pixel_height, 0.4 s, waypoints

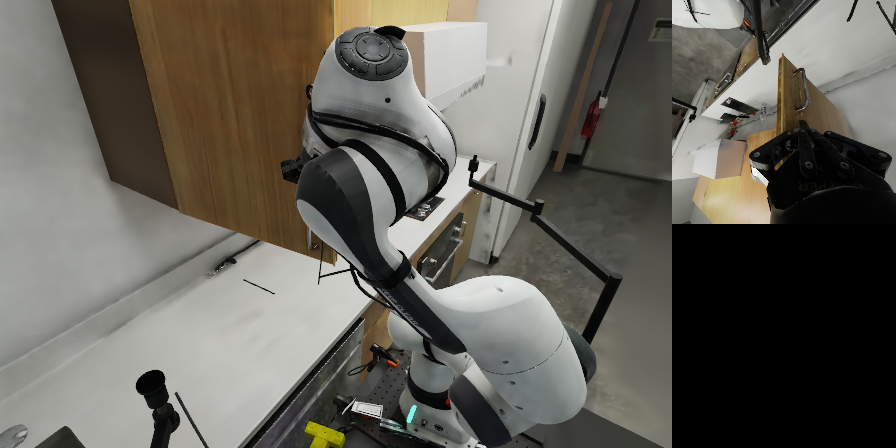R -40 280 614, -22 70 68, -96 -1 -29, 0. Camera 1145, 0 51 86, 100 0 0

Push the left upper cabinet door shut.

R331169861505490500499
